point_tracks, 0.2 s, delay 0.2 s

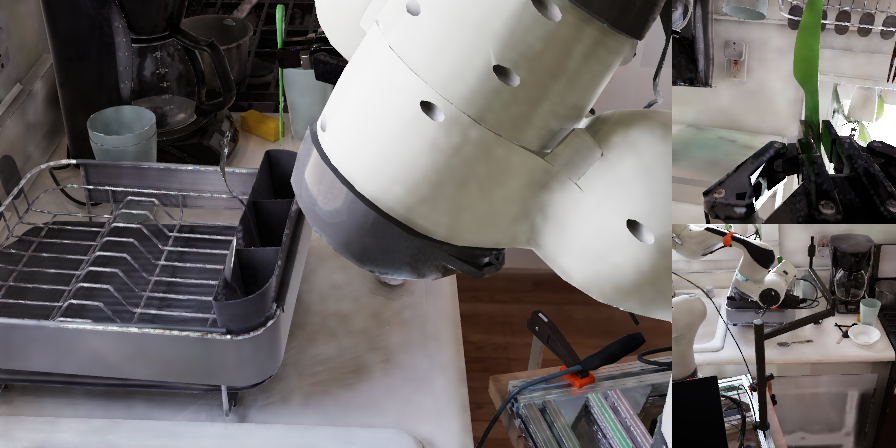R -48 -181 946, -97 4 23, -16 63 -76, 16. Camera 669, 0 -84 -55
0: (403.2, 43.9, 0.918)
1: (294.3, 45.2, 0.959)
2: (287.5, 61.7, 0.932)

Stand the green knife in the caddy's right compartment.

0: (412.2, 75.9, 0.948)
1: (300.8, 71.0, 0.965)
2: (298.8, 79.2, 0.949)
